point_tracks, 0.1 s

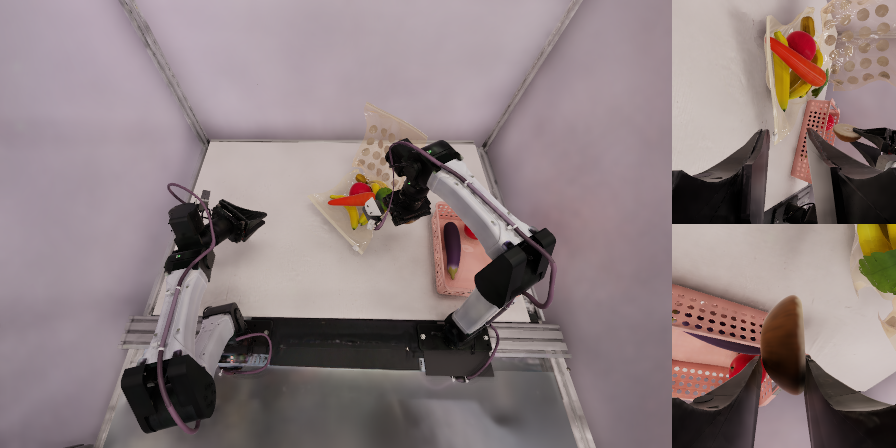R 208 -29 766, -3 42 90, -36 -85 39, 28. L -217 -21 772, 43 -51 75, 39 -64 -66, 27. Camera 838, -1 -50 -87
0: (426.1, 189.9, 0.657)
1: (415.9, 220.6, 0.756)
2: (407.9, 206.1, 0.775)
10: (226.3, 240.5, 0.682)
11: (259.4, 210.9, 0.756)
12: (256.0, 222.1, 0.787)

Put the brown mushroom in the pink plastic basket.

0: (464.1, 201.5, 0.629)
1: (446.1, 229.9, 0.731)
2: (441.4, 215.7, 0.747)
10: (226.4, 240.5, 0.682)
11: (259.4, 210.9, 0.756)
12: (256.1, 221.9, 0.787)
